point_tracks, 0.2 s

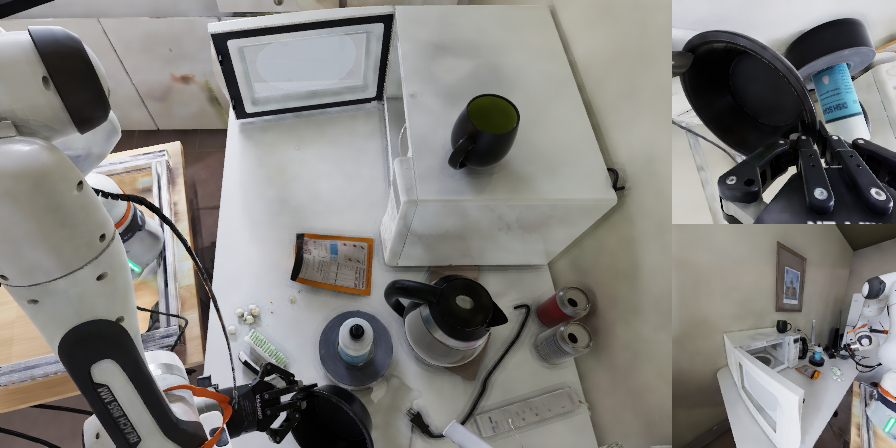R -46 298 766, 84 -2 54, -16 -96 22, 12. Camera 960, 0 -46 -89
0: (245.8, 408.2, 0.701)
1: (311.4, 400.8, 0.763)
2: (308.7, 381.7, 0.770)

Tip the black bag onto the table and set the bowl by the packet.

0: (246.1, 409.7, 0.700)
1: (311.3, 398.6, 0.763)
2: (309.5, 386.6, 0.768)
